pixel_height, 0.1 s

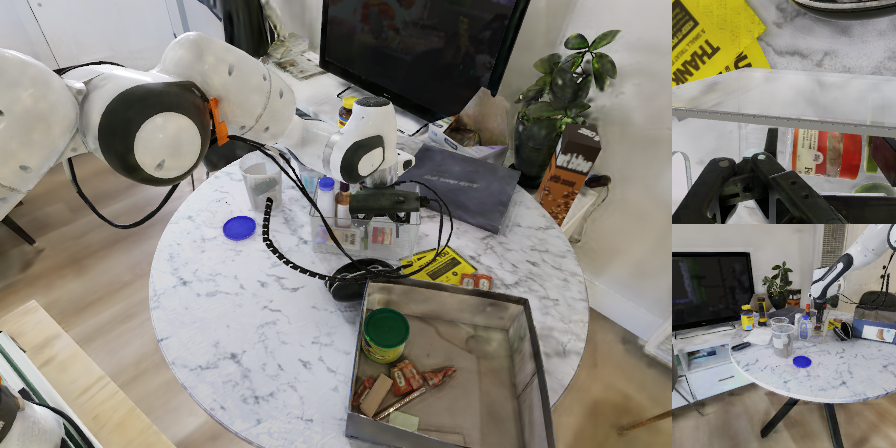R 117 692 676, 13 99 -7, -99 14 10, 70. Camera 736, 0 70 72, 100 0 0

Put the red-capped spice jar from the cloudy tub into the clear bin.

R382231056500500500501
